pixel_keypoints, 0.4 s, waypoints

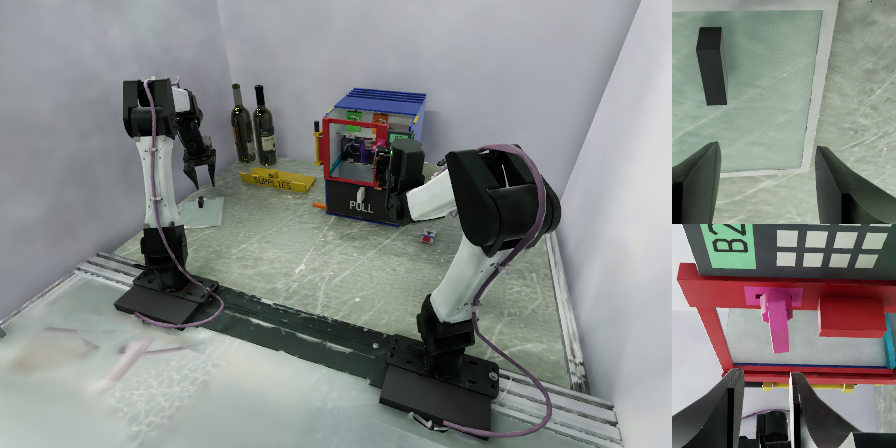R 112 -168 879, 9 -57 81, 2 82 57, 19. L -409 -129 1137, 8 77 63, 97 -20 12, 44. Camera 627, 0 -82 -58

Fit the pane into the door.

R547431500546387502545405498 L355389510375441505352445503
